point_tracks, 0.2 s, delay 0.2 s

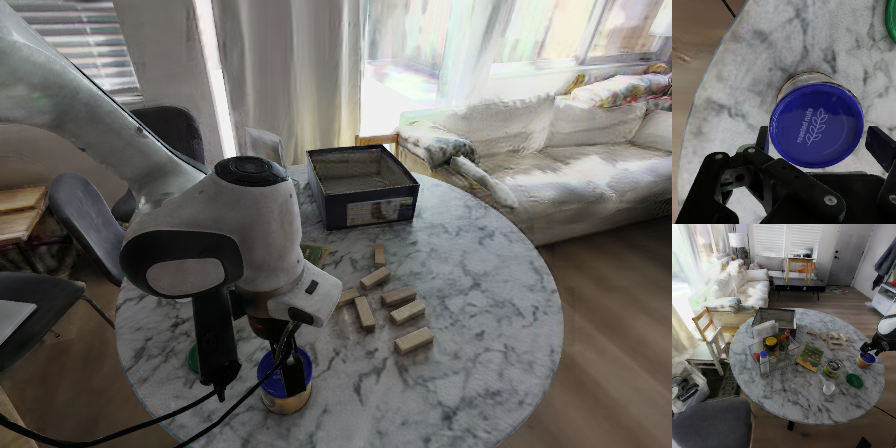R -80 224 529, 0 81 58, -38 -54 75, 88. Camera 565, 0 -81 -58
0: (277.3, 316.6, 0.459)
1: (295.1, 398.3, 0.488)
2: (276.8, 339.0, 0.570)

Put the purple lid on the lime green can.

0: (276.7, 320.8, 0.465)
1: (294.0, 401.4, 0.494)
2: (276.1, 342.2, 0.575)
